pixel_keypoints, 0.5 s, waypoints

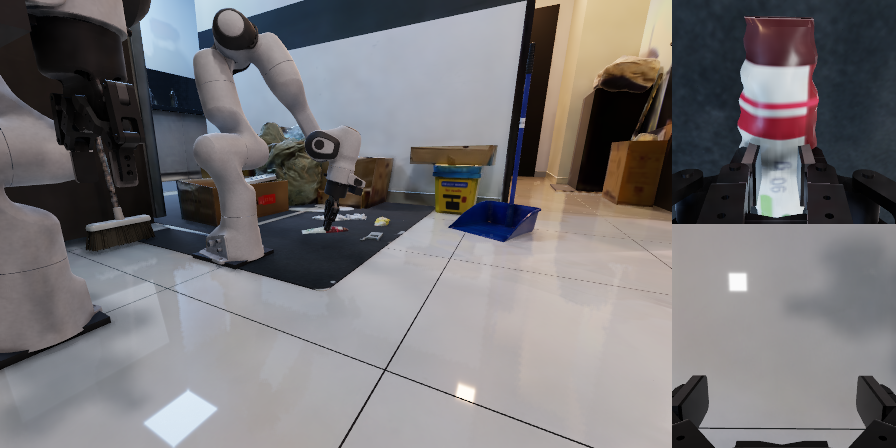R -271 -53 350, 1 97 24, -87 -11 48, 85. L -31 6 1033, -25 95 18, 20 23 -95, 19. Camera 347, 0 -97 -24

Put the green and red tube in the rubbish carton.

L510407616503453622501452603
